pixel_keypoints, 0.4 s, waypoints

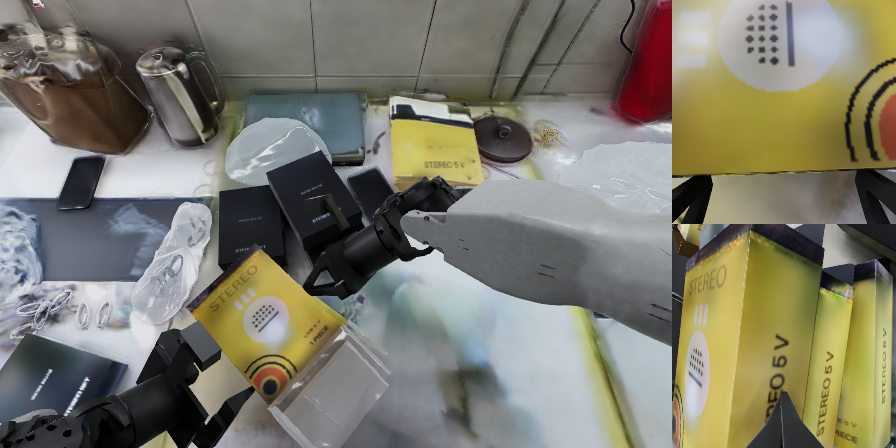R -37 94 504, -73 52 44, 40 -19 89, 0. L -147 194 466, 48 -5 87, 71 61 -36, 89. Camera 639, -1 -49 -87

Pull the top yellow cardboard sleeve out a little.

R535543490469609486475602487 L308786490419762489372670491
